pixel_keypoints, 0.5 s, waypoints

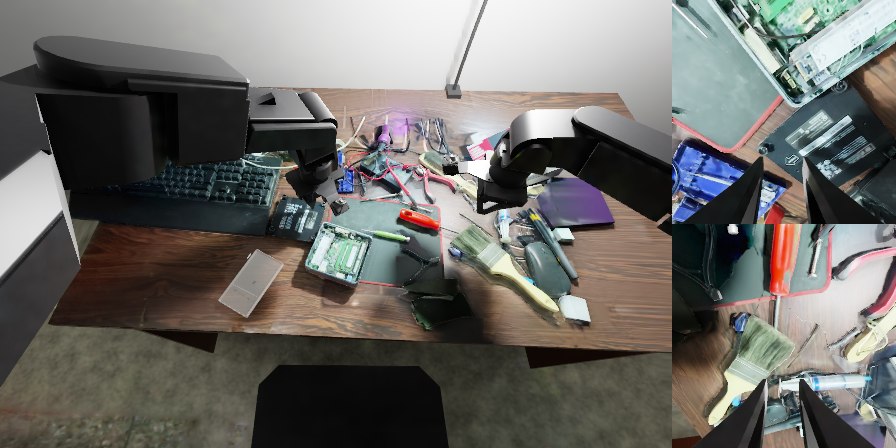R 286 -38 579, 1 50 87, 26 -84 48, 24. L -41 -51 659, 0 52 86, -85 45 -27, 30. Base. Camera 603, -1 -49 -87

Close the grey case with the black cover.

R678408499646486497647455502 L477409511473469513489457510 B500500499
